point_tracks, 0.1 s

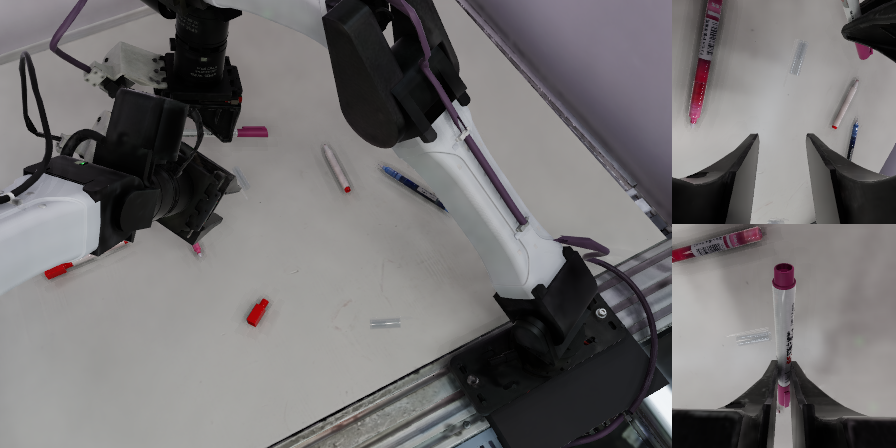R -151 -124 826, -23 64 74, -25 -77 59, 9. L -141 -29 761, 9 -12 99, 54 -83 -15, 38. Camera 718, 0 -50 -86
0: (231.0, 52.6, 0.738)
1: (222.2, 137.0, 0.817)
2: (219.1, 121.7, 0.834)
10: (186.1, 209.0, 0.642)
11: (231.1, 179.3, 0.756)
12: (206.2, 219.9, 0.765)

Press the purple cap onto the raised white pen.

0: (237.2, 29.1, 0.741)
1: (236.3, 104.3, 0.838)
2: (232.1, 93.1, 0.846)
10: (179.4, 209.6, 0.643)
11: (223.5, 180.8, 0.758)
12: (198.6, 221.4, 0.766)
